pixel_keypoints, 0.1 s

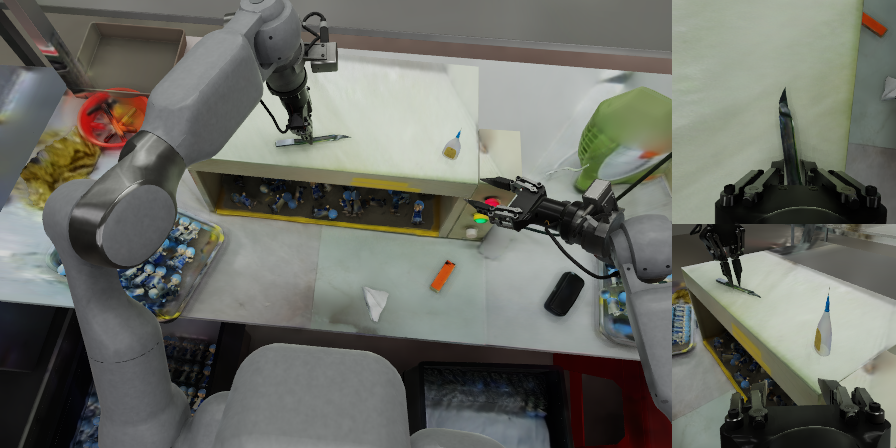R 265 -62 916, -66 -32 68, 64 -70 30, 54. L -52 -171 975, 16 38 91, 2 92 -39, 16. Camera 1124, 1 -39 -92

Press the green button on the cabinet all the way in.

R699495504627484502651441503 L460317500474378503474365497
